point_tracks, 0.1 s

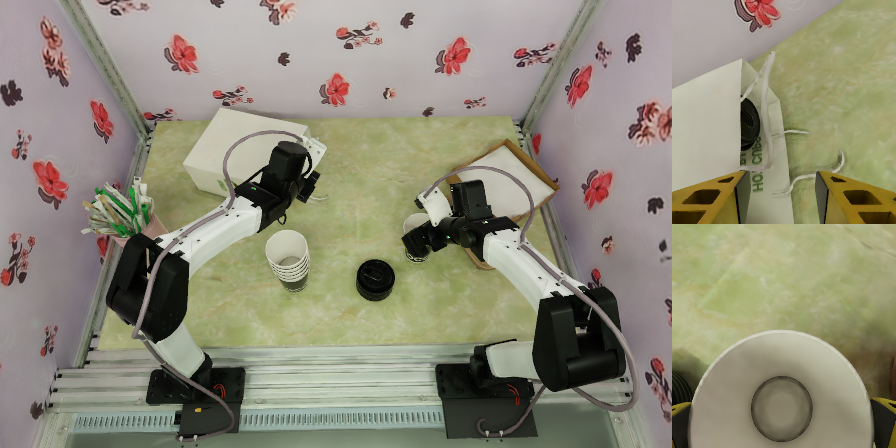R 204 12 982, -36 -2 93, 81 -50 30, 88. L -77 -129 971, 18 -42 89, 85 52 7, 35. Camera 965, 0 -51 -86
0: (456.3, 231.1, 0.870)
1: (406.2, 241.0, 0.966)
2: (441.1, 217.8, 0.998)
10: (287.4, 185.5, 0.864)
11: (312.5, 174.3, 0.973)
12: (292.0, 161.5, 0.969)

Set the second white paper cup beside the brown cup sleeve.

0: (456.3, 231.1, 0.870)
1: (406.5, 240.8, 0.966)
2: (440.8, 217.9, 0.998)
10: (289.0, 180.2, 0.855)
11: (314.0, 166.3, 0.962)
12: (293.3, 153.9, 0.957)
